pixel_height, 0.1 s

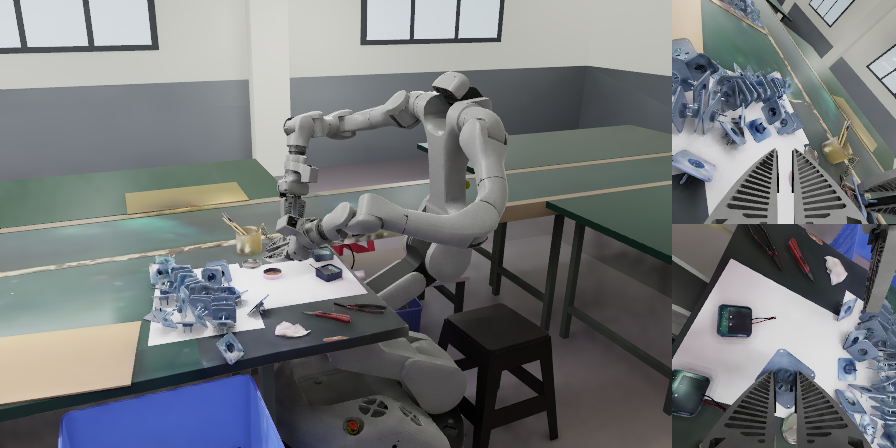R -144 678 1804, -8 92 -39, -74 -32 -59, 26. L -192 676 1600, -68 50 53, 14 -62 77, 18. Camera 827, 0 34 94, 100 0 0

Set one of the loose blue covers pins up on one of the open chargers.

R294228142511494498494 L261260136496494500499
